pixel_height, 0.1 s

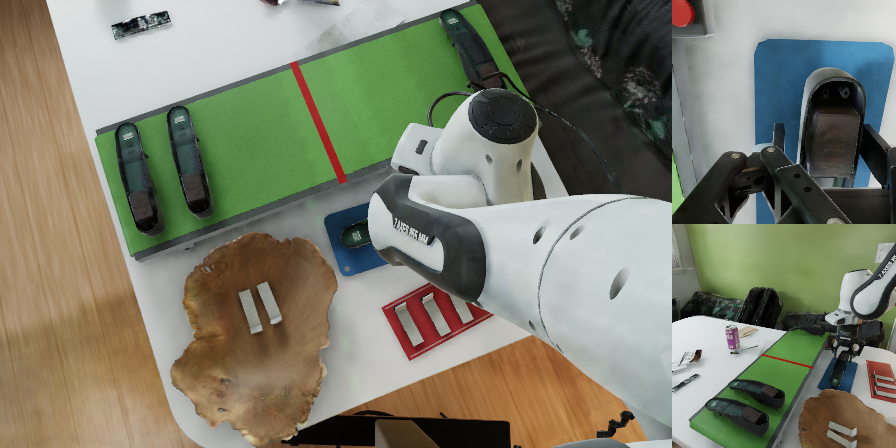R 167 809 227, -1 100 0, 32 0 -95, 58. Camera 854, 1 97 24, 100 -1 0

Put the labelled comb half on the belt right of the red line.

R433209046500501499459
